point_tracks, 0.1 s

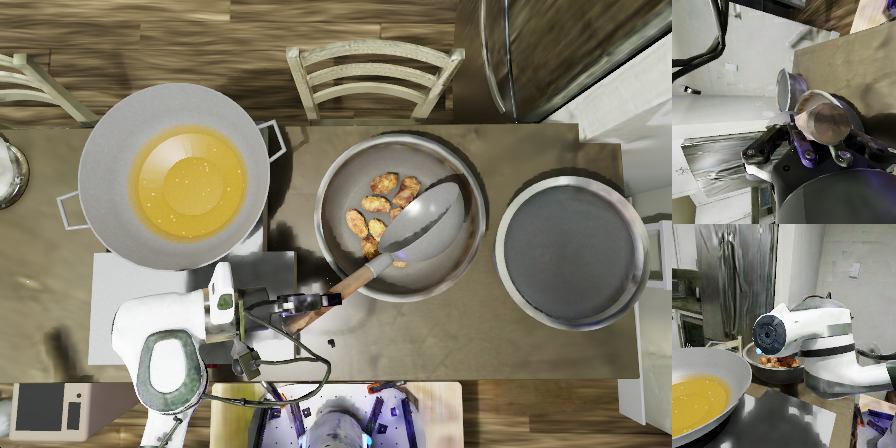R -8 137 722, 95 -6 31, -29 20 94, 31. Camera 1011, -1 -10 -99
0: (264.5, 308.1, 0.685)
1: (335.6, 299.6, 0.698)
2: (327.6, 300.2, 0.746)

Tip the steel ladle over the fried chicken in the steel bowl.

0: (265.4, 308.7, 0.686)
1: (333.8, 300.4, 0.713)
2: (330.7, 300.5, 0.732)
